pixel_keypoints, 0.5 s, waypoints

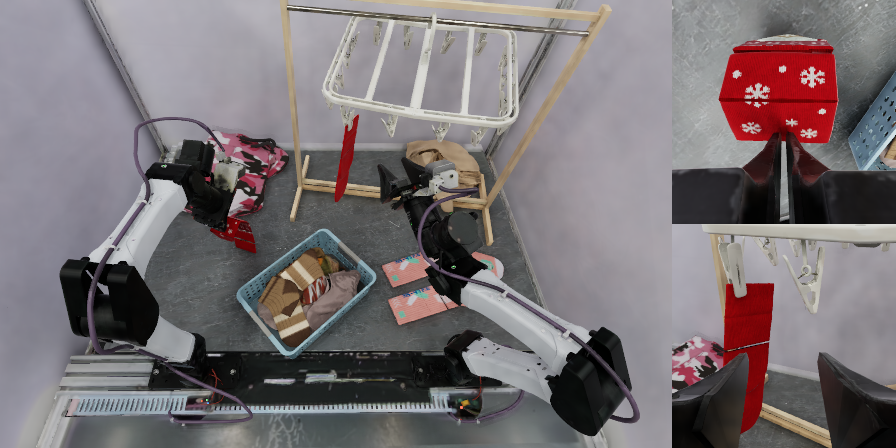R 118 -118 717, -33 -93 18, 93 -29 22, 49. L -278 4 873, 13 22 97, 93 31 -20, 3. Camera 891, 2 -57 -82

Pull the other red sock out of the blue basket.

R580495500542420499574406501 L351526487379548486373545484
